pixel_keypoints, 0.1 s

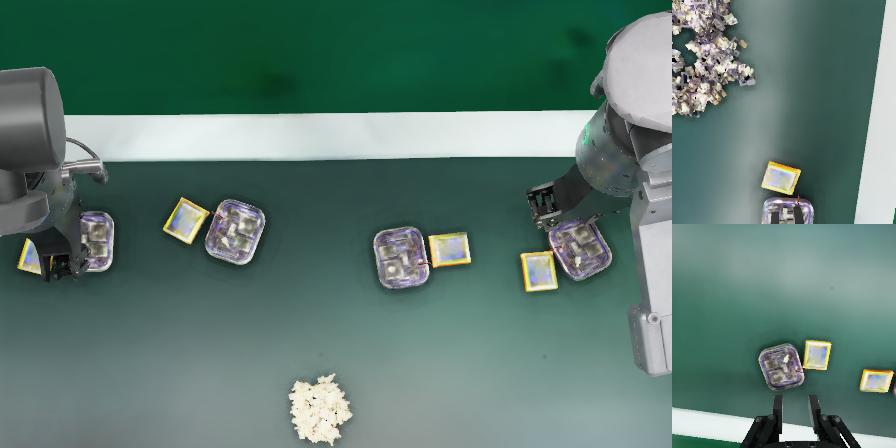R 184 -7 835, -2 23 97, -99 16 -6, 23. L -209 13 852, -2 24 97, -11 -97 23, 13. Camera 857, 1 -23 -97

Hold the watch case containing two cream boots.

R773422500762480500703494500 L205466503242497502243548503
